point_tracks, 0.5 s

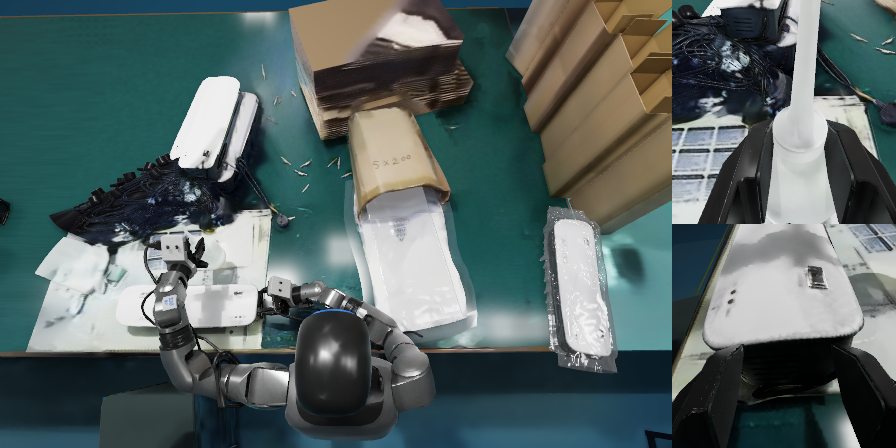R -203 212 937, -94 20 29, -2 -84 54, 49. L -355 43 866, 1 -63 78, 100 -1 -3, 26. Camera 1007, -1 -42 -91
0: (301.4, 295.0, 0.902)
1: (260.4, 313.8, 0.918)
2: (262.9, 289.4, 0.955)
10: (178.2, 276.3, 0.773)
11: (204.9, 240.8, 0.866)
12: (186.8, 240.9, 0.867)

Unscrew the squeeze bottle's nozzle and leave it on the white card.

0: (308.3, 296.0, 0.906)
1: (267.9, 315.4, 0.924)
2: (269.8, 290.9, 0.960)
10: (178.2, 276.2, 0.773)
11: (199.7, 240.7, 0.866)
12: (191.9, 240.8, 0.866)
